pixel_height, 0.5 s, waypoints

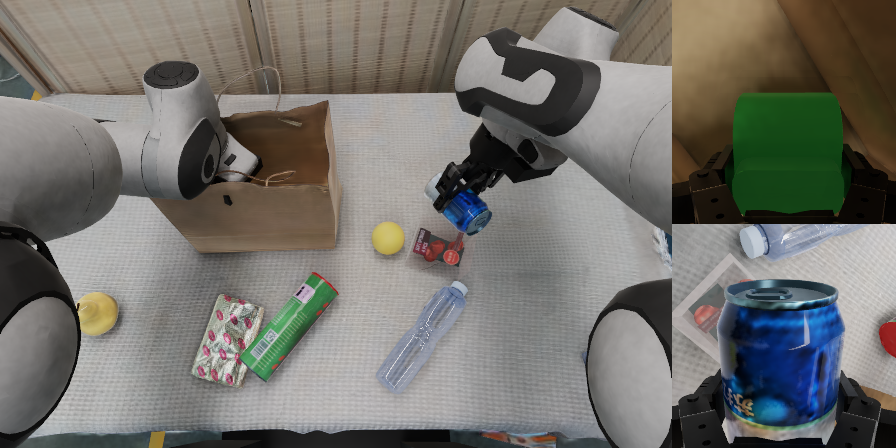R 200 703 338, -32 89 -31, -82 -43 -38, 58. L -214 786 364, 0 99 -12, -51 -10 -86, 57. Camera 866, 0 92 39, 100 1 0

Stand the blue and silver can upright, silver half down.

R481278168435544498499 L227205078499499500512
